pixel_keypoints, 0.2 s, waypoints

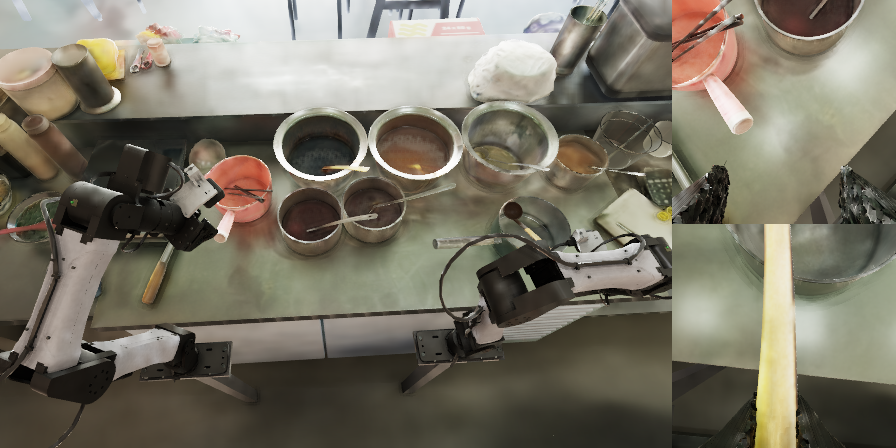R 518 116 849, -3 9 100, 99 -15 4, 16. L -264 0 756, 30 10 95, 69 66 -29, 56. Camera 959, 0 -50 -87

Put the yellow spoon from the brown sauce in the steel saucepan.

R762583537720584531728583530 L324489500379517501359483499
